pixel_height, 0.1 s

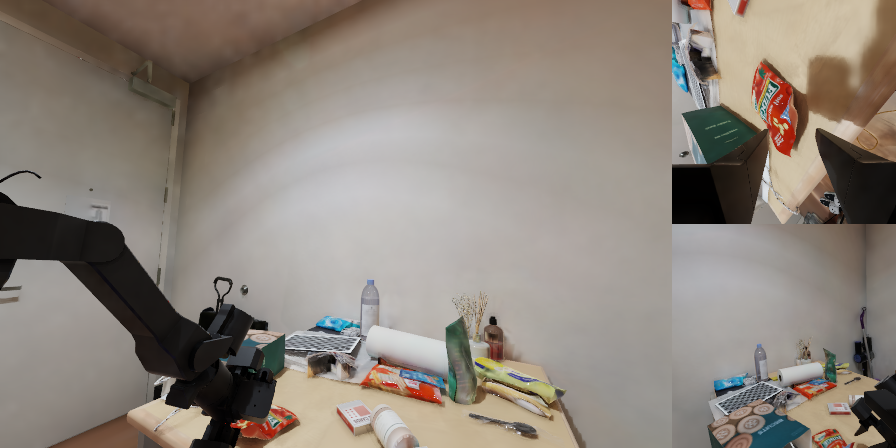R -165 312 531, 14 72 68, -11 69 -71, 42. Camera 387, 0 -10 100, 100 -3 0

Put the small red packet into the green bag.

R243418070500501501499
